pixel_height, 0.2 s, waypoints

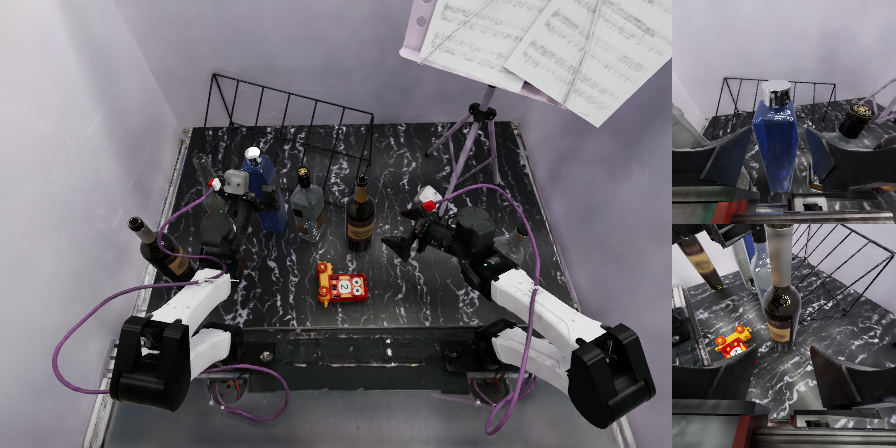R 123 762 441, -80 20 57, 58 1 82, 85. L -201 697 542, 21 -18 96, 98 1 -21, 86. Camera 944, -2 86 51, 100 2 0

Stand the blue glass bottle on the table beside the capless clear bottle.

R396226182500500500501 L252185255489500501501
